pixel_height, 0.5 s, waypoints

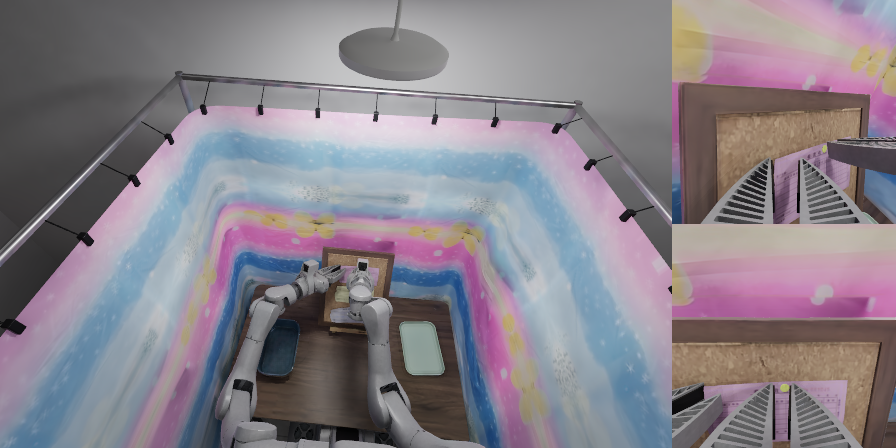R 138 1094 723, 11 62 78, 99 -2 -13, 14. L 54 1109 735, 70 34 62, 71 -30 -64, 25. Camera 1460, 2 75 67, 100 -3 0

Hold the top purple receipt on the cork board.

R361270366499500500501 L343270353490523486495
